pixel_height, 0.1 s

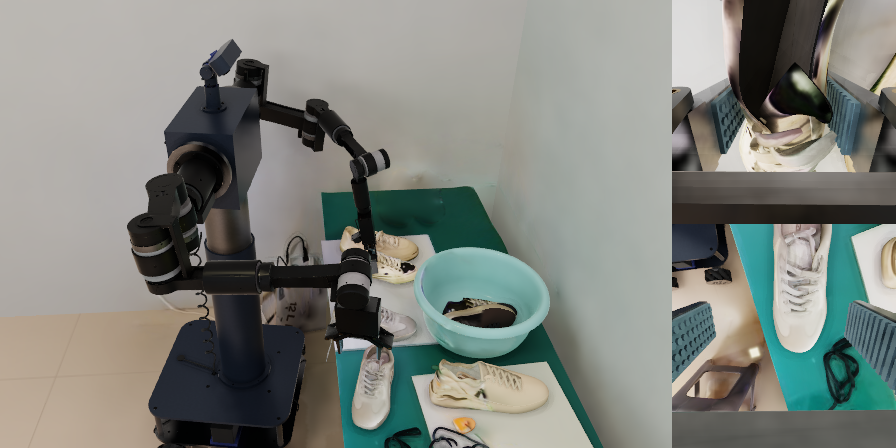R 56 1078 1047, 5 97 25, 98 0 -21, 82. L 118 1225 1565, 17 98 0, 1 0 100, 44. Camera 1277, 0 56 83, 100 0 0

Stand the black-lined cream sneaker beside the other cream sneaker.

R360353199500500500502 L374265052500500500462
